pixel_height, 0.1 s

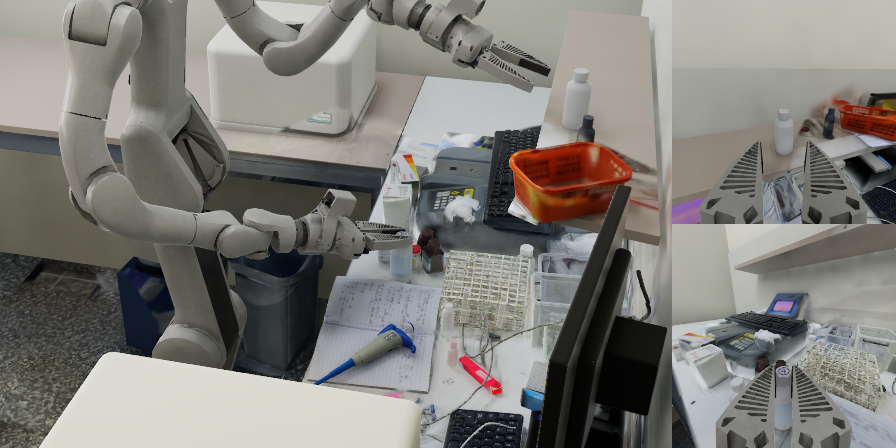R 139 1145 1794, 87 28 40, 42 0 -91, 26. L 375 773 1769, 81 29 -50, -53 0 -85, 74. Base. Camera 1256, 0 53 85, 100 0 0

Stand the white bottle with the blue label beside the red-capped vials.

R401236108500499499495 L537077484500500500501 B500500500
